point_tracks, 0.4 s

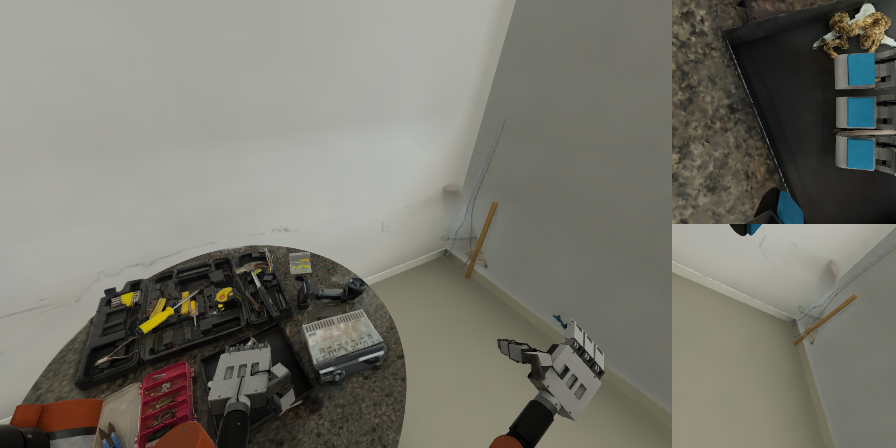R 506 322 737, -11 21 97, -99 3 -12, 142, tips -101 -34 150, -164 -200 127, -135 -219 125, -105 -237 123. L -151 398 625, 2 93 37, -66 -26 70, 42, tips -101 63 137, -101 118 137, -74 134 135, -45 145 129. Base. Camera 719, 0 -83 -55
0: (564.3, 354.7, 0.620)
1: (550.2, 340.6, 0.747)
2: (495.7, 345.8, 0.727)
3: (-0.101, -0.034, 0.150)
4: (-0.164, -0.200, 0.127)
5: (-0.135, -0.219, 0.125)
6: (-0.105, -0.237, 0.123)
10: (263.8, 358.7, 0.580)
11: (263.5, 388.5, 0.646)
12: (276.9, 407.7, 0.603)
13: (-0.101, 0.063, 0.137)
14: (-0.101, 0.118, 0.137)
15: (-0.074, 0.134, 0.135)
16: (-0.045, 0.145, 0.129)
base: (0.000, 0.000, 0.000)

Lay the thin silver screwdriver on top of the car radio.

0: (564.2, 354.7, 0.620)
1: (550.1, 340.7, 0.747)
2: (495.7, 345.8, 0.728)
3: (-0.102, -0.034, 0.149)
10: (264.6, 359.7, 0.582)
11: (264.3, 388.9, 0.650)
12: (278.2, 409.0, 0.604)
13: (-0.101, 0.064, 0.136)
14: (-0.101, 0.118, 0.136)
